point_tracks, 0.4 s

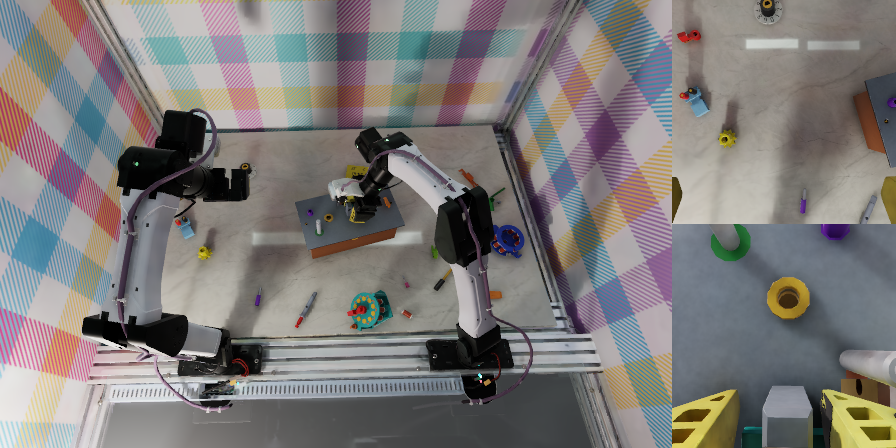R 40 -35 987, -46 58 67, -29 -82 50, 42. L -254 -75 770, -1 1 100, 100 -2 1, 100. Camera 959, -1 -49 -87
0: (374.9, 181.6, 0.906)
1: (354.6, 220.2, 0.972)
2: (347.3, 201.7, 1.003)
10: (192.5, 180.5, 0.650)
11: (243.1, 187.7, 0.771)
12: (185.5, 188.6, 0.770)

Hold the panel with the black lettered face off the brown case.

0: (373.4, 181.8, 0.904)
1: (352.1, 218.1, 0.974)
2: (346.3, 202.3, 0.999)
10: (192.6, 180.6, 0.650)
11: (243.1, 187.8, 0.771)
12: (185.5, 188.6, 0.770)
